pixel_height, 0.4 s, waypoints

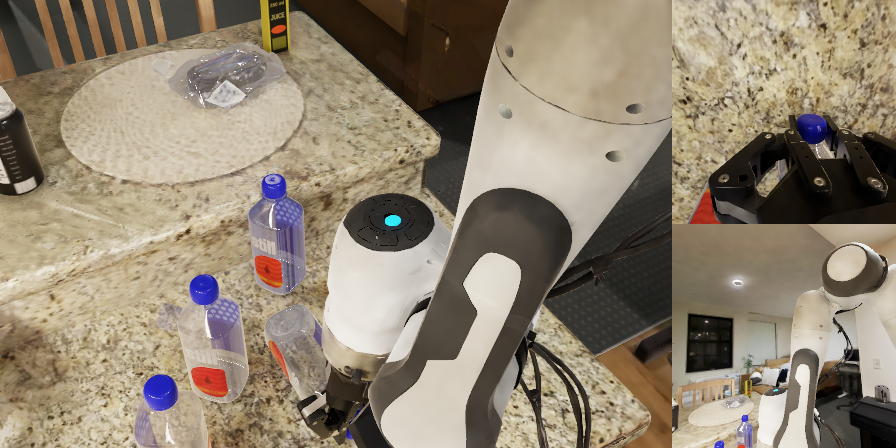R 18 714 446, -6 99 8, -86 -1 -51, 32. Camera 741, 0 67 74, 100 0 0

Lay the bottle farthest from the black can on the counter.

R353406060501501499548
